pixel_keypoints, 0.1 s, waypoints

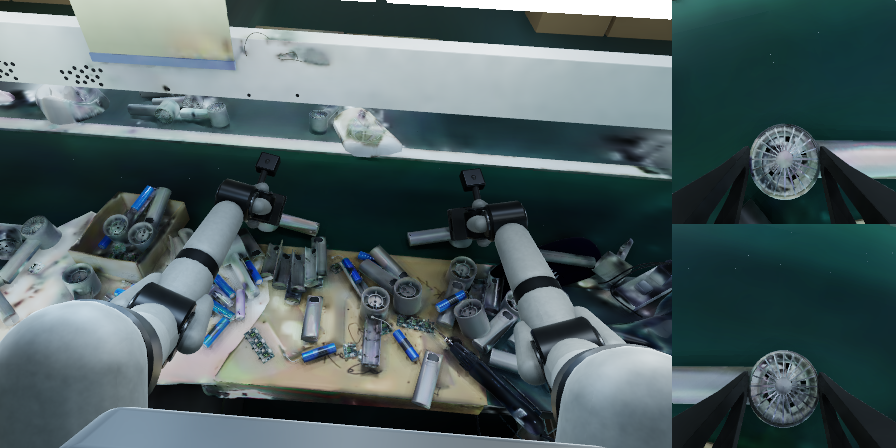R 289 -3 971, -3 1 100, 99 -13 3, 54. L -159 -40 987, 8 1 100, 96 27 -8, 54. Camera 758, 3 -68 -73

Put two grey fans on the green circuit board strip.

R647496499621498499634496498 L418470500439477502425471498
